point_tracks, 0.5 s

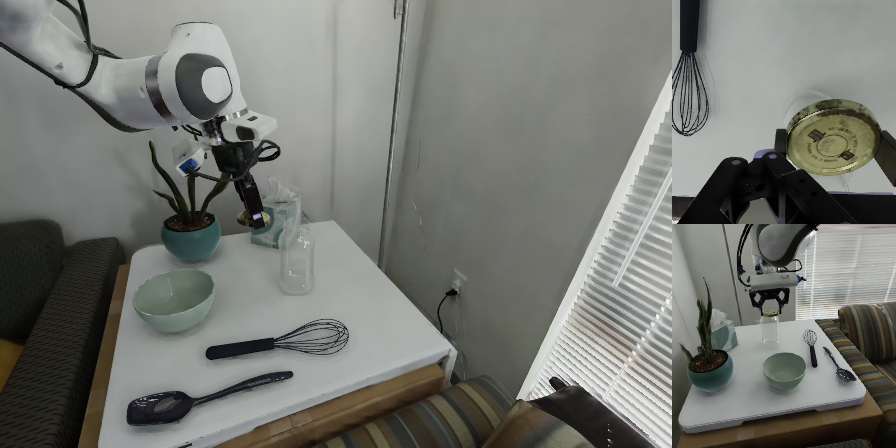R -167 -12 686, 14 85 51, -42 -42 81, 66. Camera 508, 6 -89 -45
0: (238.1, 163.2, 0.624)
1: (259.9, 226.9, 0.651)
2: (250.7, 210.0, 0.720)

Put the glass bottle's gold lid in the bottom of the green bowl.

0: (187.9, 167.7, 0.577)
1: (207.1, 232.6, 0.618)
2: (205.2, 221.9, 0.655)
